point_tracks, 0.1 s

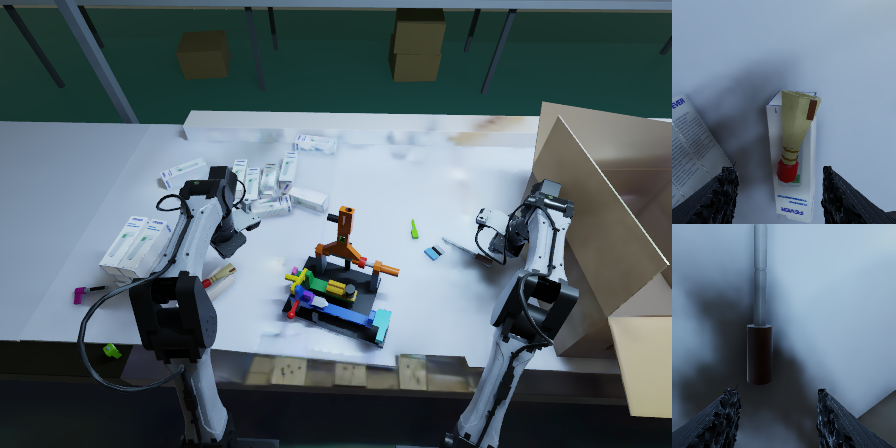R 440 56 945, -8 33 94, 57 -76 32, 40. L -283 61 870, -21 48 85, 73 66 -19, 44. Camera 872, -1 -62 -78
0: (522.0, 230.8, 0.832)
1: (491.5, 253.0, 0.935)
2: (500.8, 235.9, 0.954)
10: (220.5, 225.7, 0.768)
11: (232.8, 256.8, 0.864)
12: (215.9, 239.8, 0.876)

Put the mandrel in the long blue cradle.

0: (520.4, 236.7, 0.848)
1: (489.7, 259.8, 0.947)
2: (498.8, 243.5, 0.969)
10: (210.8, 232.5, 0.785)
11: (222.1, 270.0, 0.864)
12: (207.9, 253.4, 0.886)
